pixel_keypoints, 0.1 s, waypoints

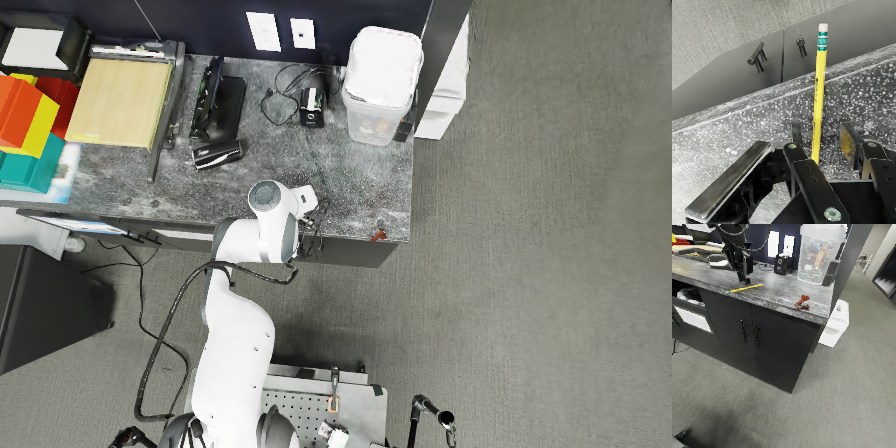R -120 -17 1040, 7 12 99, -91 -40 11, 34. Camera 1039, 0 -25 -97

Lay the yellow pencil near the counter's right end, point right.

R454482507471496506453484507
